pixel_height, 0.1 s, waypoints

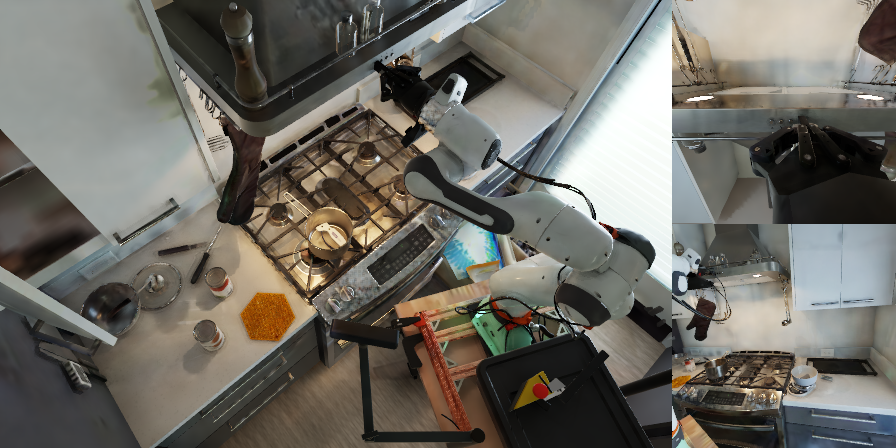R 101 735 840, -65 -1 76, -76 0 -65, 0. Camera 1517, 0 87 49, 100 0 0

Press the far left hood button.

R387074783500499501510
